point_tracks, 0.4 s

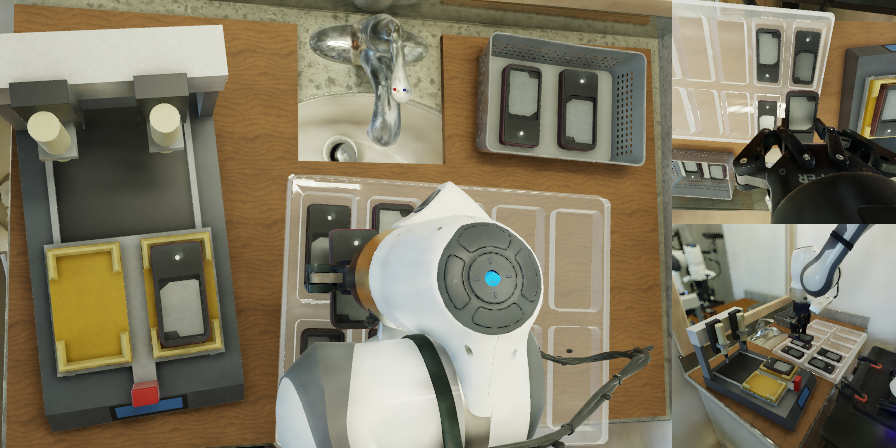R 22 58 767, -21 7 97, -98 0 -21, 54. Camera 868, 23 -7 -97
0: (387.3, 276.9, 0.650)
1: (388.7, 276.2, 0.775)
2: (322.9, 277.5, 0.759)

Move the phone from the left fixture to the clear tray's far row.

0: (455.2, 260.7, 0.682)
1: (427.5, 262.8, 0.802)
2: (399.2, 262.7, 0.794)
